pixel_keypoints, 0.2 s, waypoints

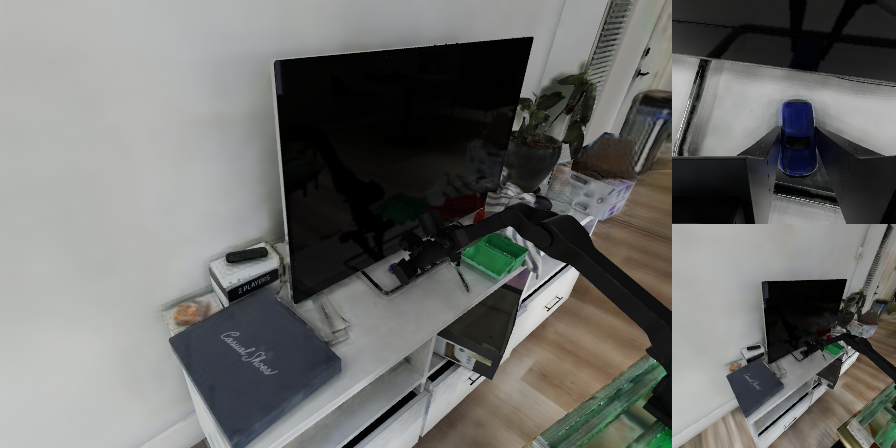R 195 136 1108, -51 42 75, 66 -38 65, 27. Camera 723, 2 -85 -53

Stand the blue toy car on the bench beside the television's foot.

R592541491561566495568558490
